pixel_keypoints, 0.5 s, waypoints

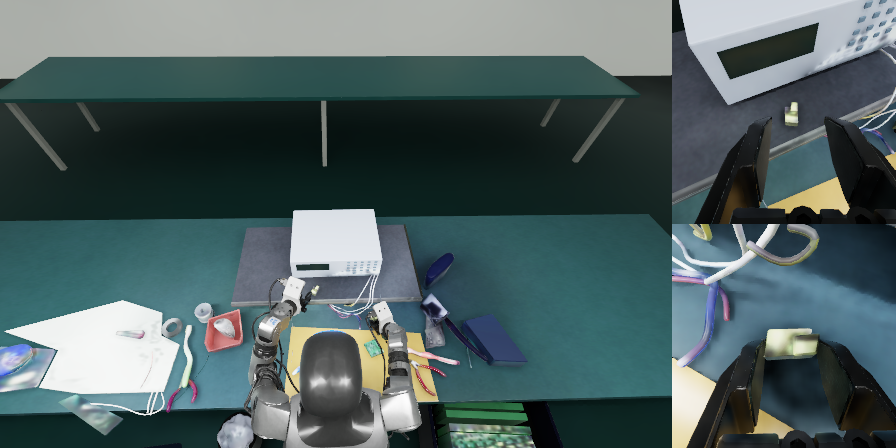R 148 359 1152, -33 -4 94, 90 -32 30, 34. L -104 222 1009, 33 -25 91, 92 30 -25, 37. Camera 1111, 1 -66 -75

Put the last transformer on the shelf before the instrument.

R557658466535643470544636467 L451628500477606499460595501
